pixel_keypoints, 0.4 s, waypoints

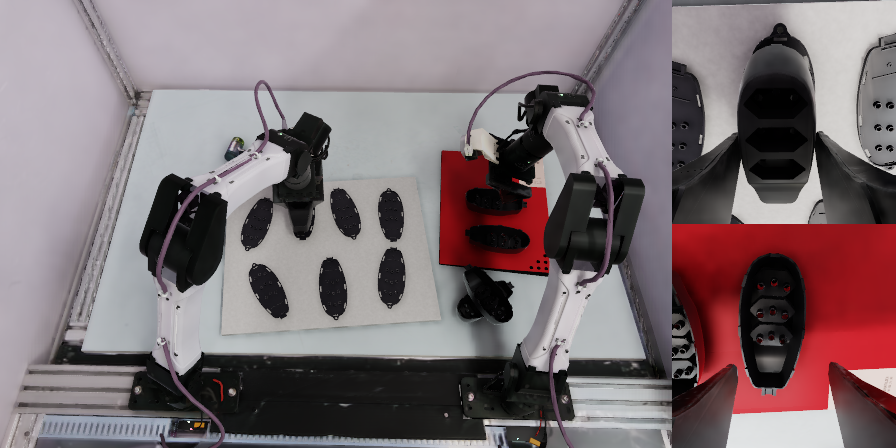R 357 -84 1025, -33 39 86, 14 -88 45, 68. L -79 -51 1044, -1 13 99, 100 -4 2, 53. Camera 945, 0 -49 -87

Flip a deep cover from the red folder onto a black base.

R706404502667476498667421503 L460447497472464497457465498
